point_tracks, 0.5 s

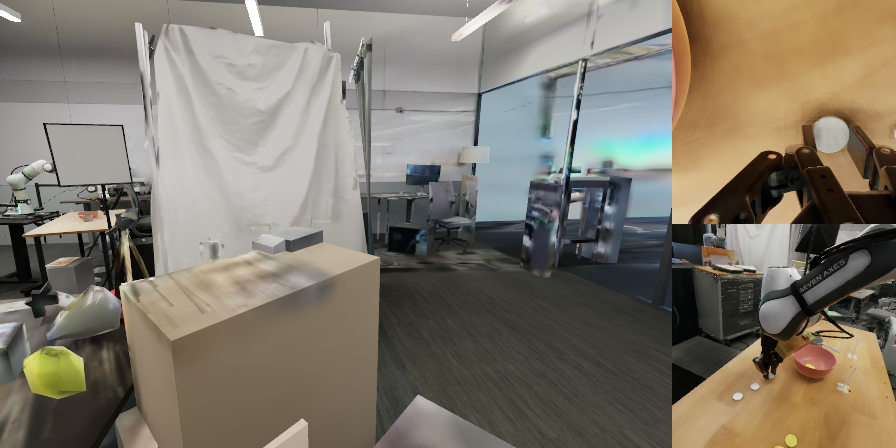R -2435 -109 3440, 1 99 16, -7 -16 98, 27. Camera 615, 0 -98 -20
0: (104.4, 202.4, 3.420)
1: (104.4, 214.0, 3.417)
2: (107.2, 213.4, 3.463)

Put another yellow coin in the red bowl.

0: (104.1, 200.4, 3.419)
1: (104.1, 212.1, 3.414)
2: (107.5, 211.2, 3.472)
